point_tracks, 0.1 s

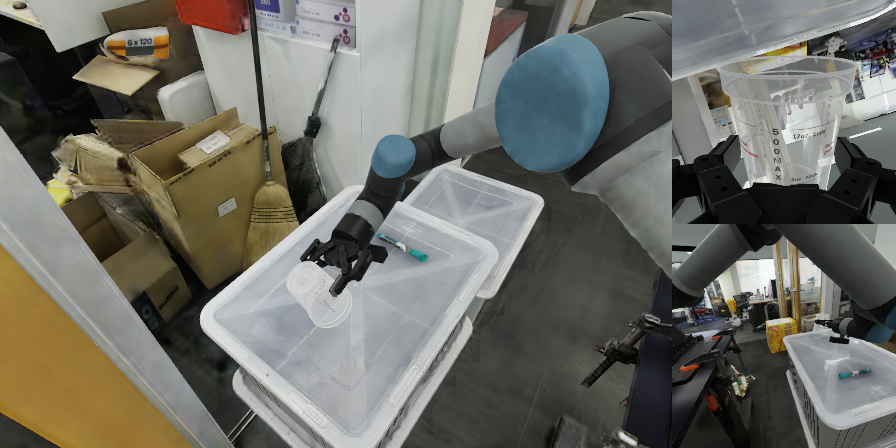R -35 113 720, -52 70 -49, 77 13 -63, 76. Camera 713, -5 -71 -70
0: (350.0, 238.5, 0.779)
1: (299.0, 279.4, 0.751)
2: (337.3, 291.2, 0.690)

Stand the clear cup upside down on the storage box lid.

0: (343.2, 243.9, 0.765)
1: (289.3, 282.6, 0.725)
2: (333.1, 302.7, 0.685)
